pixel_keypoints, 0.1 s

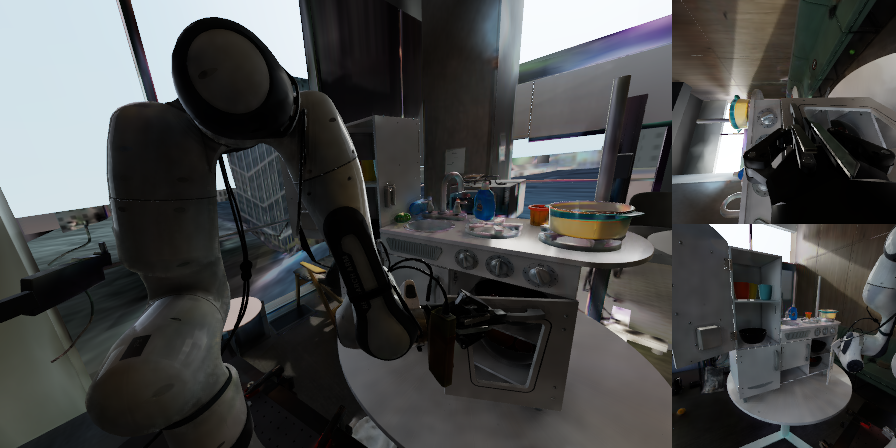R 349 200 488, 100 -8 1, 7 97 24, 14. Camera 681, -11 -96 -24

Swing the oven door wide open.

R595647487652629481651662476
